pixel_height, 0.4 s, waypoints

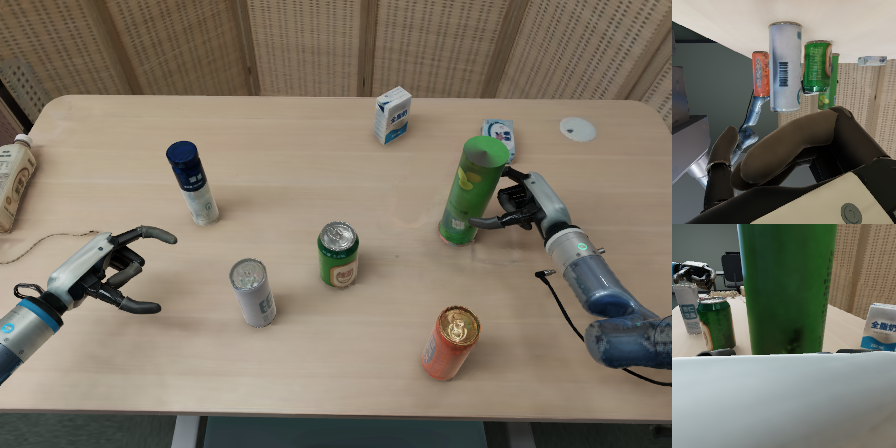R 234 601 483, -95 6 30, 30 0 95, 90, tips -22 74 132, -34 152 138, -38 86 86, -49 82 73, -63 83 57. L -247 574 325, 99 11 -1, 1 0 100, 95, tips -1 69 138, 7 157 140, 18 81 83, 34 79 73, 50 85 61. Camera 704, 0 81 58, 100 0 0

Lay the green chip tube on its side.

R474198102500501500498 L162275130500500500507t500500500i500500500
